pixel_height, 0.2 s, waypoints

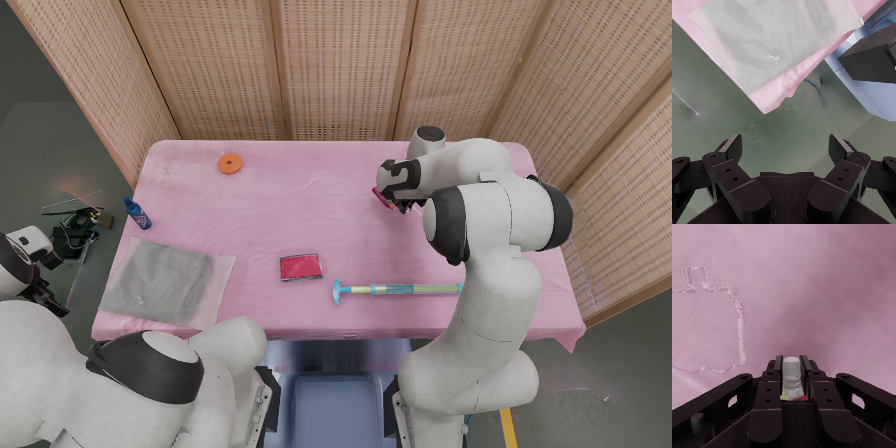R 239 1049 688, -1 100 -1, -81 -2 -59, 16. L -601 840 305, 0 100 0, 73 0 -68, 85. Camera 1131, 1 86 51, 100 -2 0

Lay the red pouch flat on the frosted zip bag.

R396210086501506499484 L053299291500500500501
